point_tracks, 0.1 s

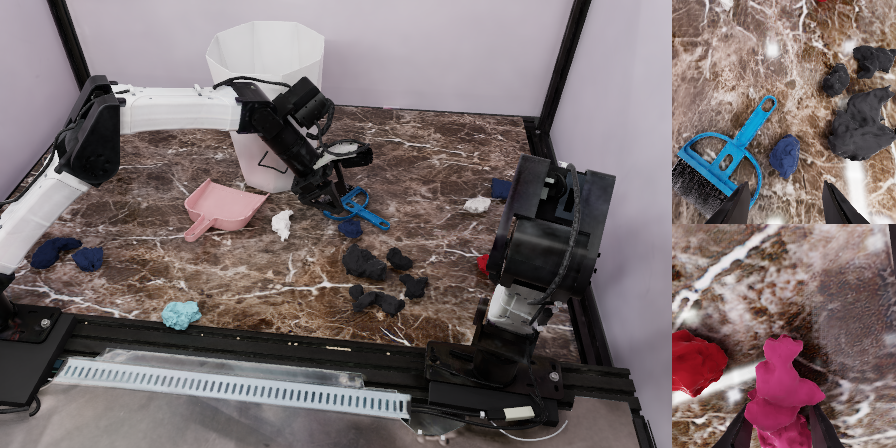R 306 111 967, 8 61 79, 89 31 -33, 39. L 5 -46 1041, 60 63 49, -12 68 -72, 49. Camera 767, 0 -72 -69
0: (526.8, 248.5, 0.872)
1: (496.5, 282.6, 0.976)
2: (530.9, 294.7, 0.957)
10: (297.8, 154.0, 0.982)
11: (336.2, 211.4, 1.016)
12: (340.7, 187.2, 1.066)

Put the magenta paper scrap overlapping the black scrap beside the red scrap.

0: (526.8, 248.5, 0.872)
1: (498.4, 283.3, 0.975)
2: (528.8, 294.0, 0.958)
10: (297.7, 155.1, 0.984)
11: (336.1, 212.0, 1.019)
12: (340.4, 188.2, 1.068)
